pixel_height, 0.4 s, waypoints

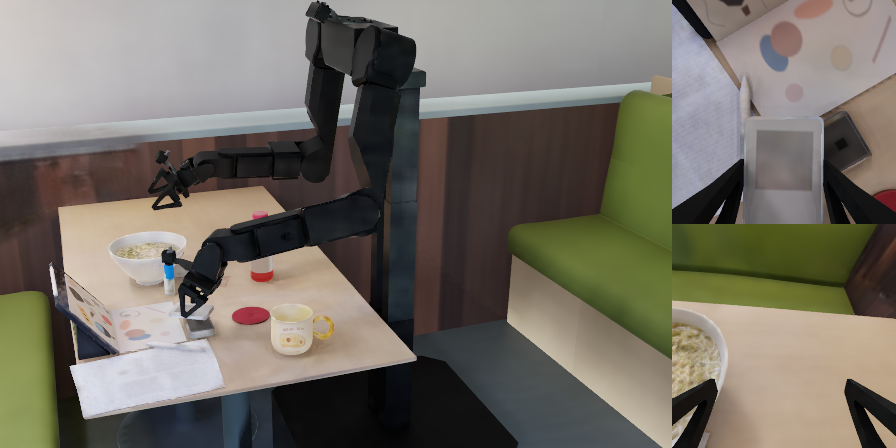R -509 702 2133, -84 52 -18, -30 -16 94, 99. L -328 794 1631, -43 90 7, 18 1 98, 59. Base. Camera 879, 0 34 94, 100 0 0

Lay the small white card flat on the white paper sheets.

L178338070501449502460
